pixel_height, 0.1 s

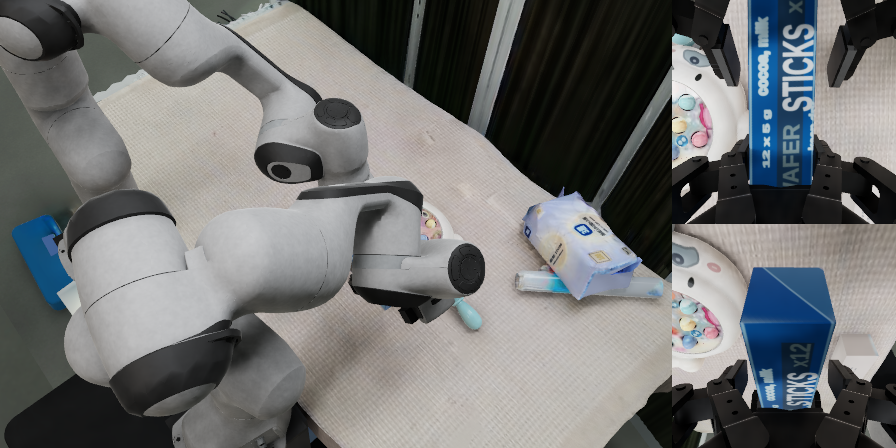R 64 1027 569, -35 82 46, -79 0 -61, 66. L 26 1033 621, 8 99 -11, -79 -1 -61, 42. Camera 1197, 0 84 54, 100 0 0

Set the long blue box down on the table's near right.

R372268168500500500476 L351246165500500500499
